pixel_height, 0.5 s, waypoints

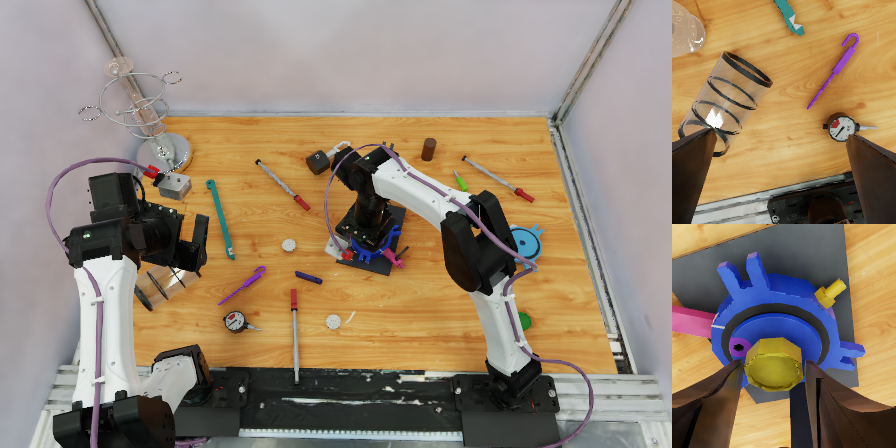R 64 902 505, -8 99 -11, -83 0 55, 46. L -311 758 387, 16 82 55, 96 -1 -27, 93. Camera 962, -2 86 50, 100 2 0

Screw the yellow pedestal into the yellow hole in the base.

R371231059499519500454 L180250204500500500500
